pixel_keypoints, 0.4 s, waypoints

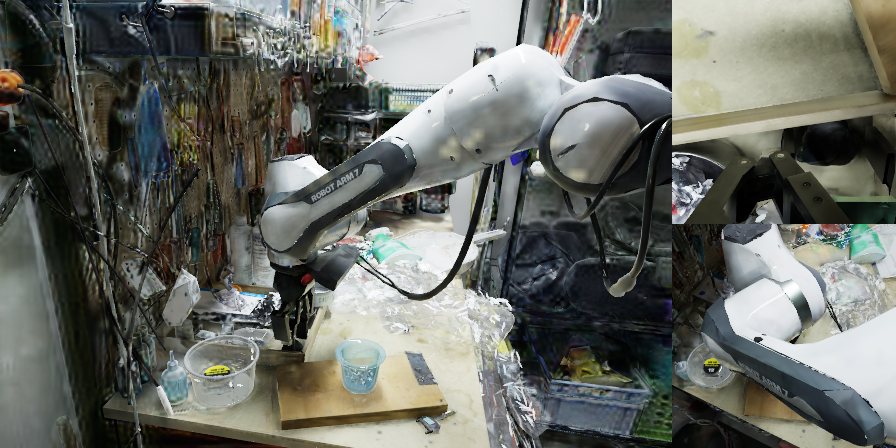R -74 219 848, 1 95 31, -32 29 -90, 54. Camera 506, 2 -95 -32

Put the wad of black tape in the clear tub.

R457594508465667505450696512
